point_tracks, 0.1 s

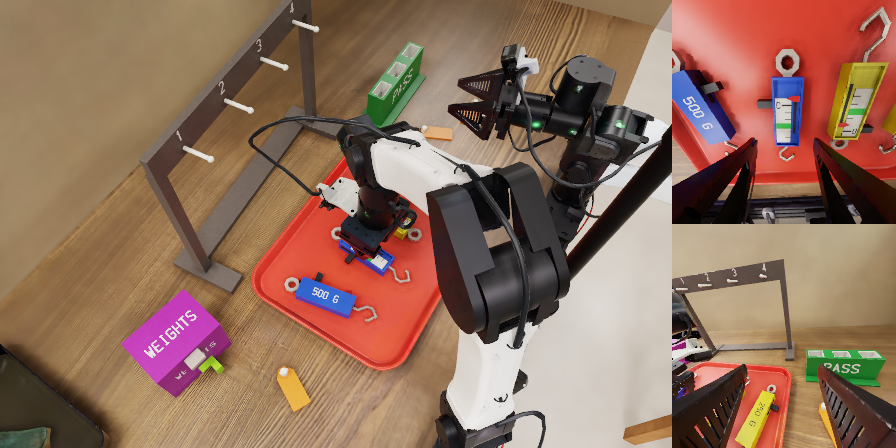R 210 -217 829, -93 -28 24, 36 -74 57, 73. L 61 30 828, -1 50 86, 60 -69 41, 57. Camera 794, 0 -51 -86
0: (532.4, 111.8, 0.801)
1: (453.4, 112.8, 0.803)
2: (465.4, 80.7, 0.856)
10: (378.2, 203.2, 0.724)
11: (384.9, 225.8, 0.843)
12: (359.2, 257.8, 0.812)

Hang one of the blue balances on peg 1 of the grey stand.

0: (531.8, 108.7, 0.792)
1: (452.3, 110.9, 0.808)
2: (462.9, 85.5, 0.852)
10: (379.4, 215.9, 0.747)
11: (387.2, 239.7, 0.864)
12: (362.5, 270.4, 0.831)
